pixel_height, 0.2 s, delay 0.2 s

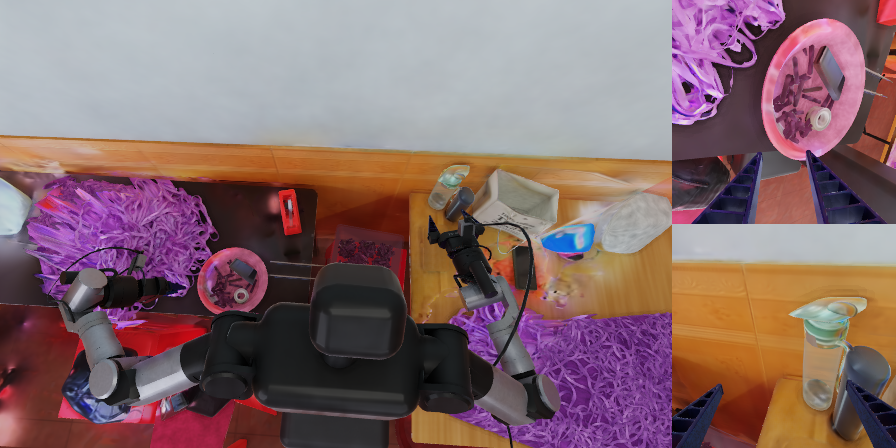R 354 1119 413, -19 29 94, 98 2 20, 103. L -486 1200 192, 51 83 22, 81 -56 20, 40. Camera 1333, 1 95 32, 100 -1 0

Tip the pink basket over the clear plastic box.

L189292086493497495499
